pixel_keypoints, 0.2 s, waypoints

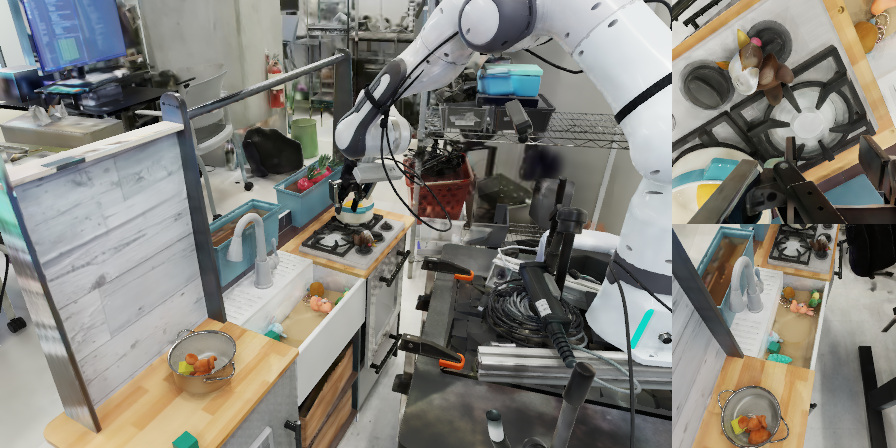R 28 -40 1325, -19 81 56, -85 15 -50, 49. Camera 715, 0 -89 -47

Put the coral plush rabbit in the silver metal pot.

R516436483517489484499495486
